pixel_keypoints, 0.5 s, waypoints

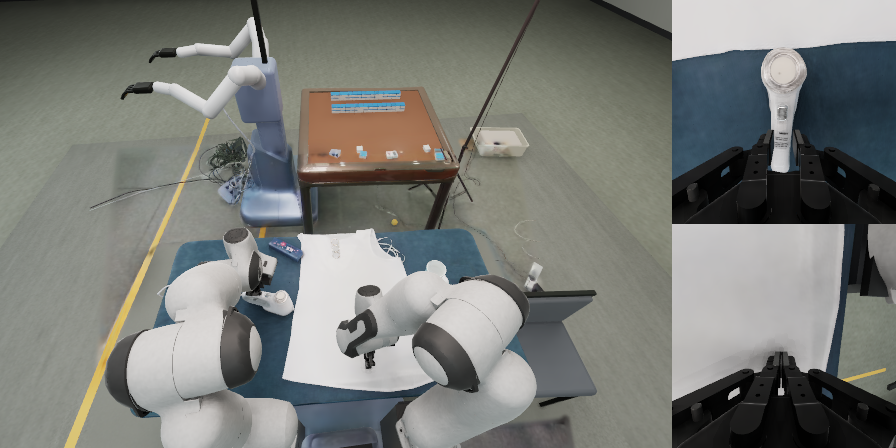R 113 488 1059, 5 88 47, 7 46 -88, 1. L -281 236 1109, 0 63 78, -15 77 -62, 22. Camera 1155, 0 -63 -78

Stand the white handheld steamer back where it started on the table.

R532671499532706496533709504 L418571501420615483429577518
